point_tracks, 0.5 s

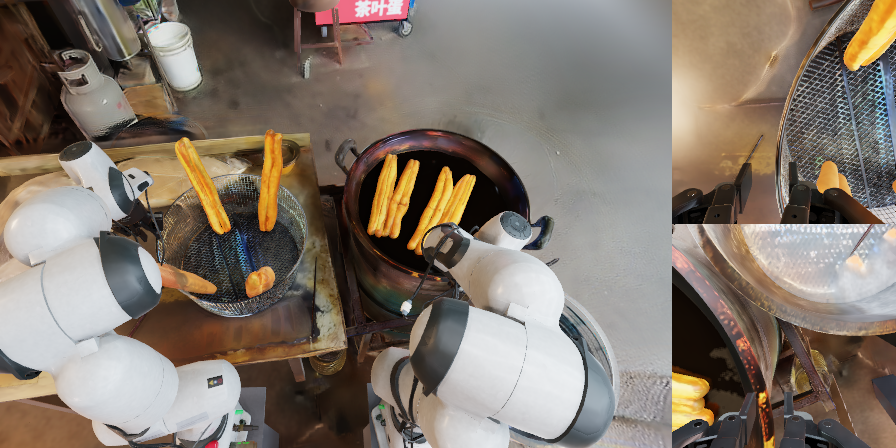R 330 154 1105, -9 44 89, -30 85 -44, 27. L -520 34 1104, 5 52 85, 99 -16 4, 35. Camera 1182, 2 -53 -85
0: (470.0, 263.7, 0.998)
1: (454.4, 271.0, 1.116)
2: (451.7, 286.2, 1.095)
10: (130.2, 212.7, 1.002)
11: (161.0, 234.5, 1.105)
12: (141.5, 237.6, 1.102)

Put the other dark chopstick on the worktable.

0: (512.5, 308.5, 0.947)
1: (499.1, 317.3, 1.059)
2: (489.2, 329.2, 1.041)
10: (130.2, 212.7, 1.002)
11: (161.0, 234.5, 1.105)
12: (141.5, 237.6, 1.103)
